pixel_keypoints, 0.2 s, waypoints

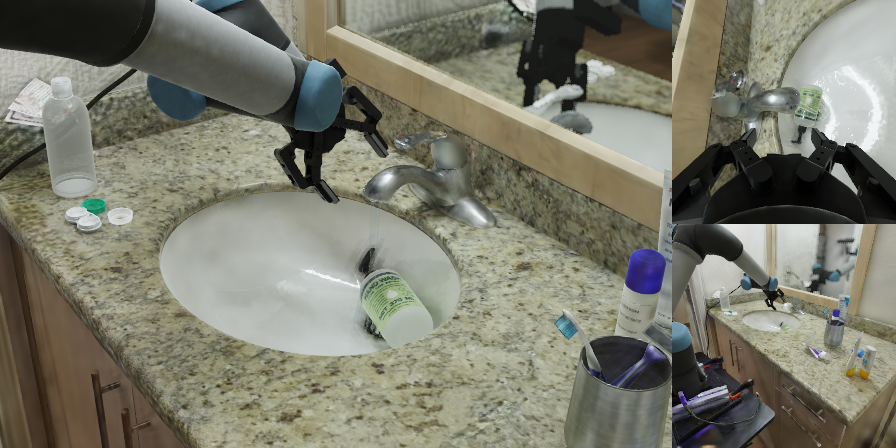R 29 -64 1282, 59 73 34, -71 67 -22, 85. Camera 632, 0 -87 -49

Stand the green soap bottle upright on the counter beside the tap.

R454403532541462511487539522
